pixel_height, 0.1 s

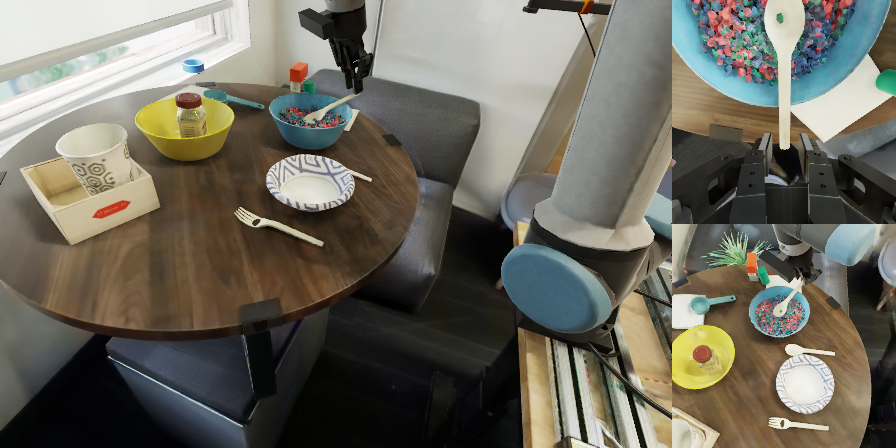R 66 286 791, 23 96 15, -53 -1 85, 25. Camera 393, 6 66 75, 100 -10 0

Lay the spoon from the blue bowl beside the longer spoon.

R354089093500500500501
